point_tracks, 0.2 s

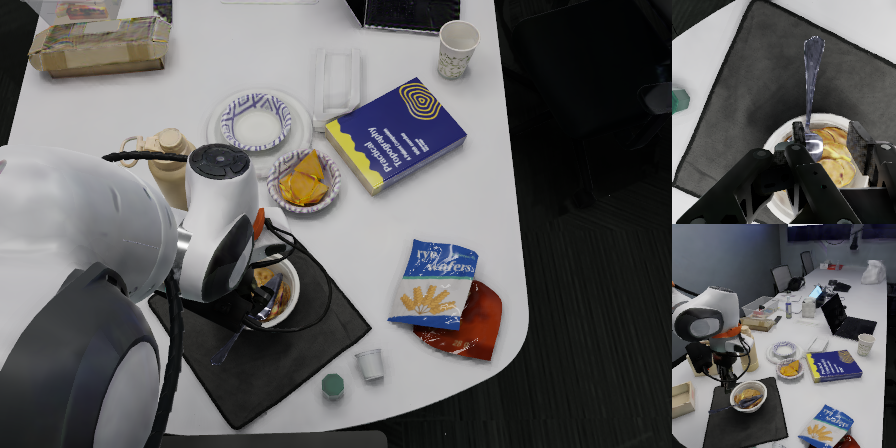R -164 133 945, -10 60 79, -89 -40 20, 36. Camera 1087, 0 -45 -90
0: (229.4, 266.7, 0.850)
1: (248.2, 315.5, 0.940)
2: (217.7, 300.3, 0.951)

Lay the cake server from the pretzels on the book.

0: (230.5, 281.1, 0.880)
1: (248.7, 326.8, 0.970)
2: (219.1, 311.9, 0.981)
